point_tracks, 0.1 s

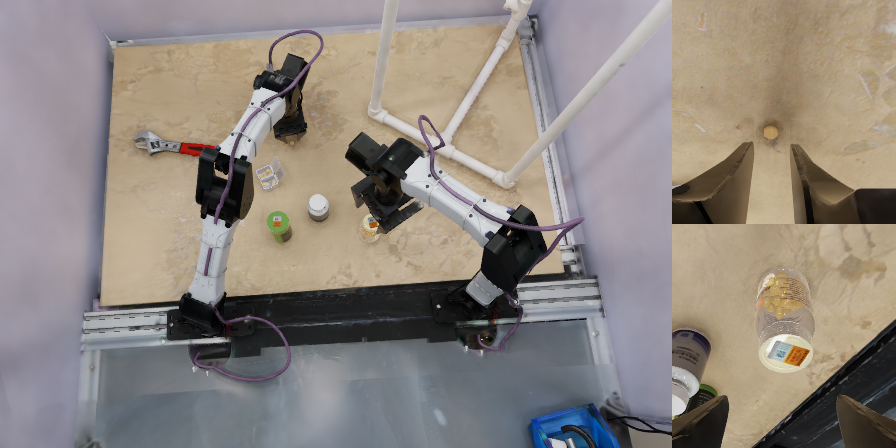R 79 -19 1123, 2 27 96, 58 78 -23, 68. L -113 -221 1292, -3 7 100, 98 -19 5, 24. Camera 1215, -1 -27 -96
0: (375.6, 197.9, 1.007)
1: (360.3, 199.9, 1.133)
2: (384.6, 231.2, 1.113)
10: (288.2, 123.2, 1.172)
11: (299.7, 134.4, 1.293)
12: (282.4, 137.7, 1.291)

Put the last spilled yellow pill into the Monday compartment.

0: (375.6, 197.9, 1.007)
1: (360.3, 199.8, 1.133)
2: (384.6, 231.2, 1.113)
10: (288.7, 124.3, 1.176)
11: (299.7, 135.5, 1.297)
12: (282.0, 138.8, 1.294)
